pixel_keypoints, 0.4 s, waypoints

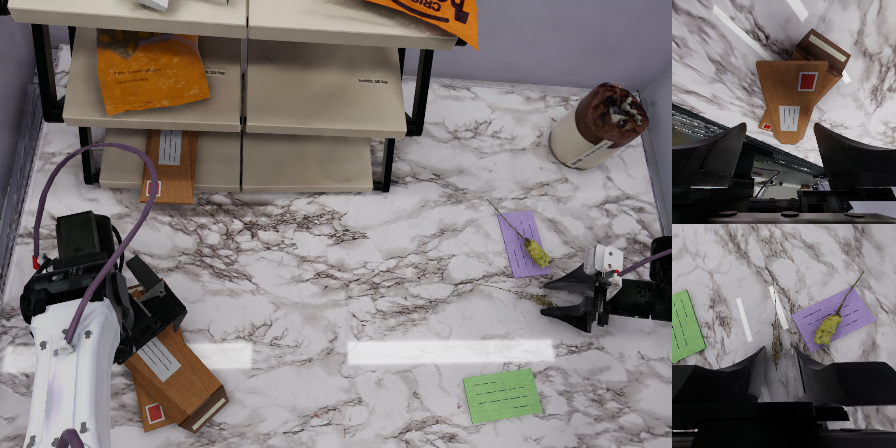R 358 121 919, -89 -7 45, 27 -88 39, 41. L -273 169 749, -22 31 93, 70 -61 37, 104. Camera 858, 15 -35 -92

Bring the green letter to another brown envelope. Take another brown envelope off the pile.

R801618479716631476720575479 L287664492337627494259724495
